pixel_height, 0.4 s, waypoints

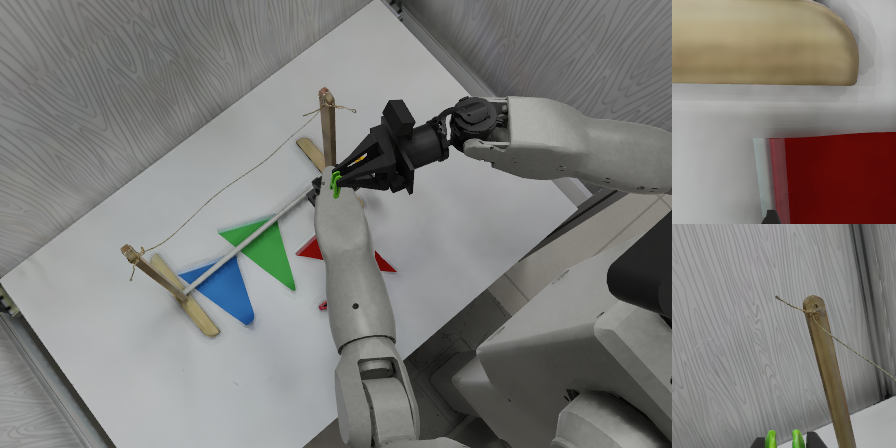R 8 868 279, -92 -4 -38, -38 26 89, 15. L -5 1332 342, -1 100 0, 64 0 -77, 0. Camera 1376, 0 97 23, 100 0 0

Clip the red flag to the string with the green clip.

R342177508500500500497 L335215043500500500500
